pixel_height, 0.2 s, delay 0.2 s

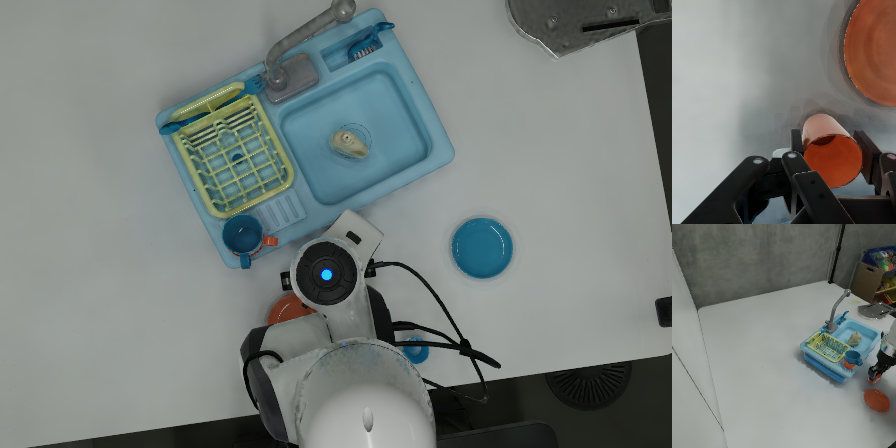R -15 1113 1, 0 100 -1, -99 0 -16, 43. Camera 1154, 0 100 7, 100 0 0

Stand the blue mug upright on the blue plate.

R328275121500500500545
